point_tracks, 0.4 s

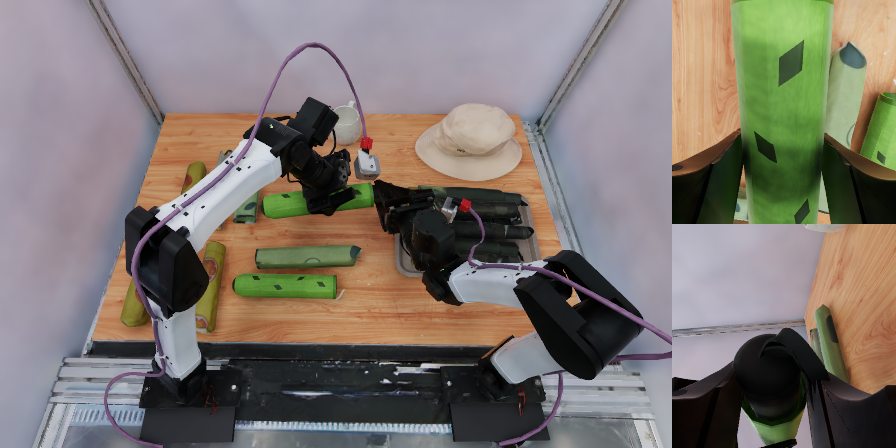R 99 -69 829, -22 -77 60, 4 61 79, 41. L -13 -53 819, 50 30 81, 12 90 -41, 53. Camera 859, -2 -51 -86
0: (399.4, 235.7, 0.757)
1: (382.5, 182.2, 0.805)
2: (381.1, 201.1, 0.853)
10: (297.2, 176.8, 0.722)
11: (332.0, 214.6, 0.804)
12: (328.2, 184.7, 0.834)

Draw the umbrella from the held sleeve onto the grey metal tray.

0: (443.3, 230.2, 0.765)
1: (426.1, 182.7, 0.828)
2: (424.4, 191.9, 0.850)
10: (247.3, 182.6, 0.712)
11: (284.0, 216.6, 0.801)
12: (283.0, 198.6, 0.821)
